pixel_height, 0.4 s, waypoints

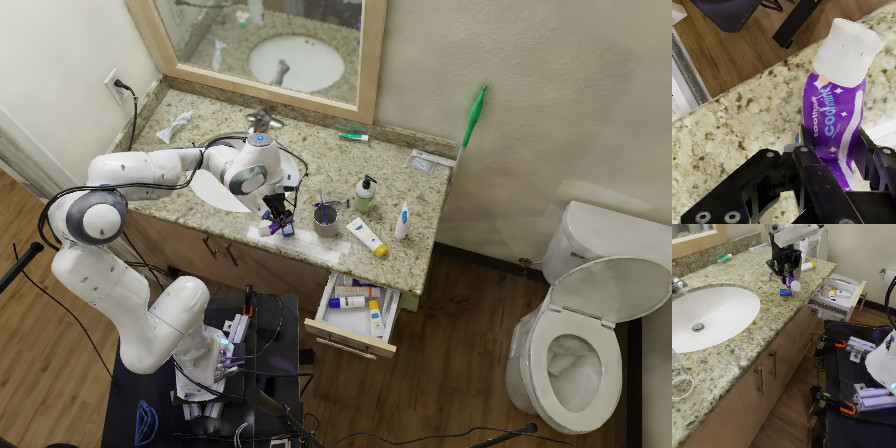R -186 1255 639, 4 97 -23, -68 19 71, 33. Camera 1332, 0 89 45, 100 0 0

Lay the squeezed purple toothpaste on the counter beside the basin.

R295194065496484500467
